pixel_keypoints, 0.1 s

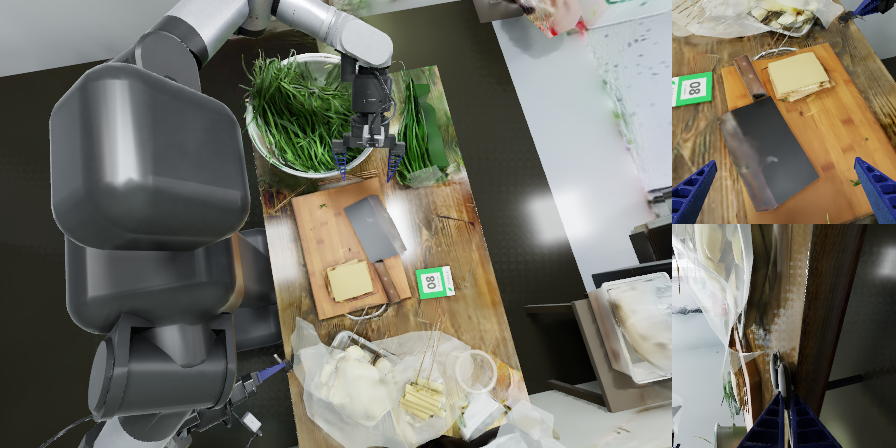R -142 372 988, 88 -27 39, -29 34 89, 7. L 72 -110 906, -3 93 37, -100 -4 1, 103. Camera 1057, 0 -23 -97

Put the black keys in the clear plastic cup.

R398745491443714495442715488 L533356500504431500557433500
